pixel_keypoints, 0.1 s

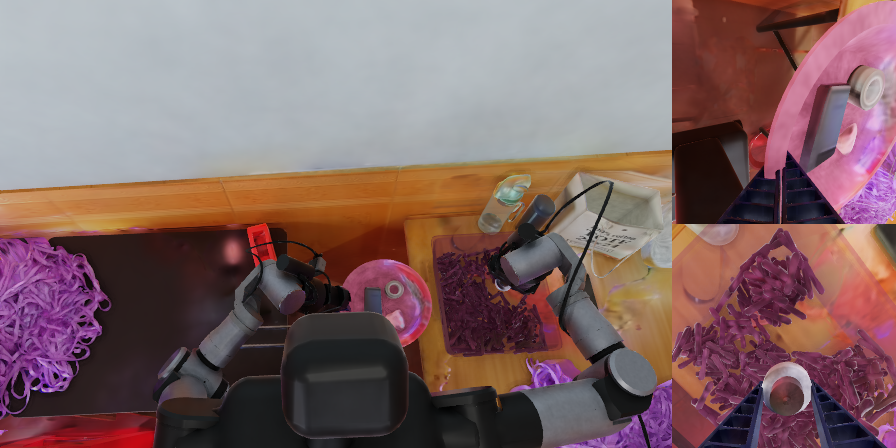R 428 146 1248, 13 21 97, 82 53 -23, 41. L 30 220 1273, 56 27 79, 82 -34 -46, 4. Camera 1331, 0 -42 -91

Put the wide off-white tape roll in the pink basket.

R669580489654585486661591495 L485616500514626502509628499
